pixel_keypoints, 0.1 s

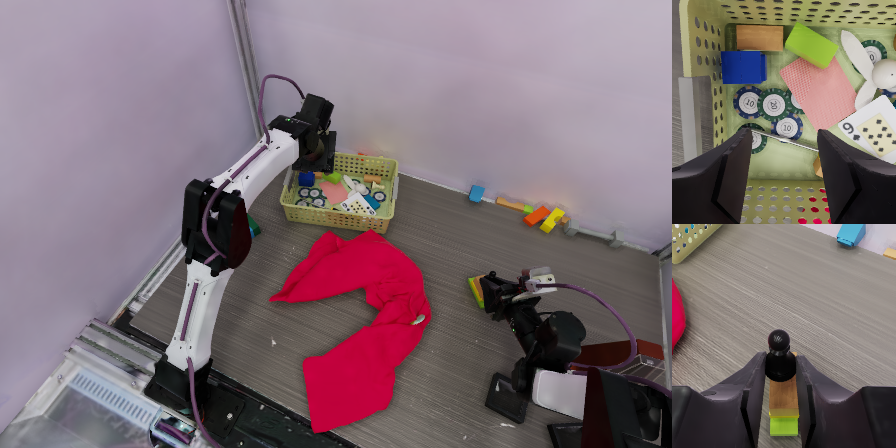R 338 124 796, -21 -74 64, 98 -17 13, 24. L -51 -144 942, 8 -5 100, 99 8 -8, 50. Camera 803, 0 -58 -82

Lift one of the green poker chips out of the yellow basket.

R682660500645585499661581498 L472412525492422524462419521
